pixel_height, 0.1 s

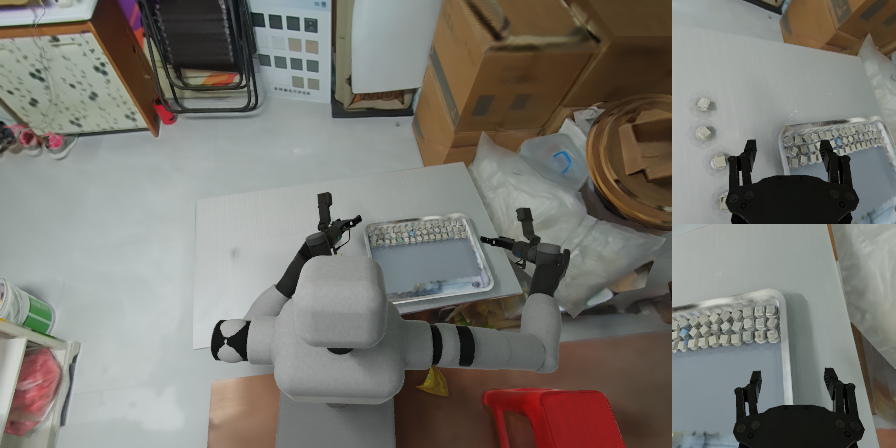R 581 1183 625, -22 74 63, 97 20 10, 72. L 51 1125 672, 37 59 72, 88 -46 -8, 72. Camera 1312, 0 86 50, 100 0 0

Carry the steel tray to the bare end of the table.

R492239128500500500500 L361230157483499502500
